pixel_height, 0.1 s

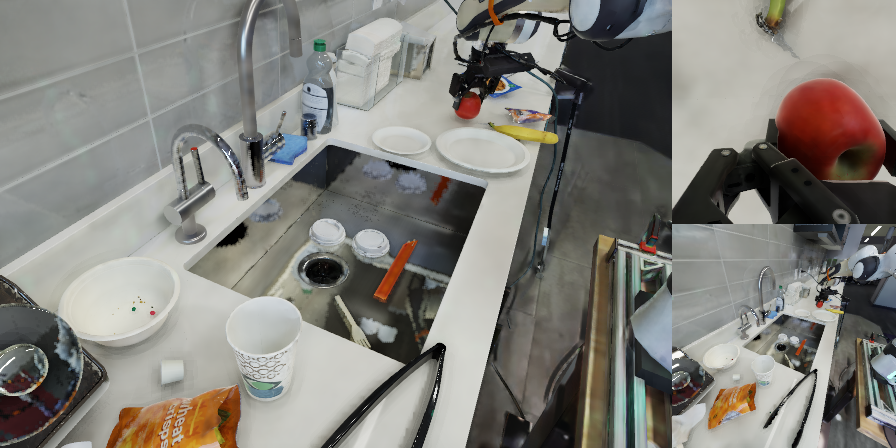R 402 489 1206, -5 99 12, -94 -1 -33, 71. Camera 695, 3 61 79, 100 -6 0

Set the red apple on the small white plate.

R468106208500500499460
